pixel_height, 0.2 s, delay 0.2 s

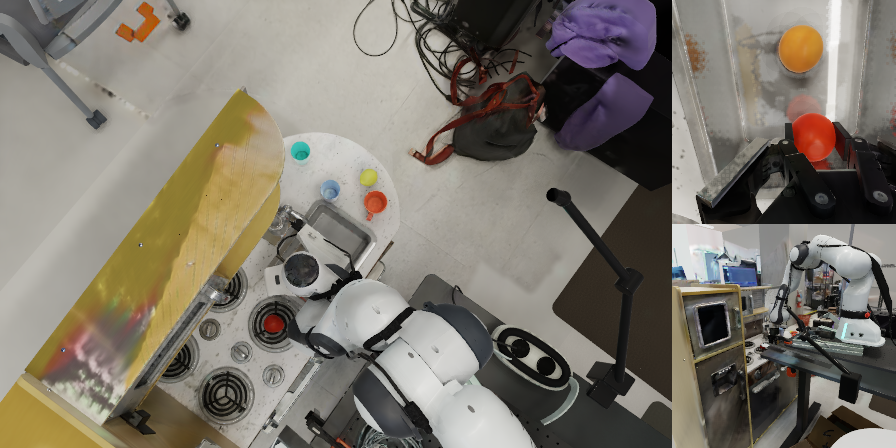R -73 1519 86, 0 100 -1, 80 -1 -60, 43. Camera 1562, 0 99 15, 100 0 0

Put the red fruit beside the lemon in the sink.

R306281027501492500460
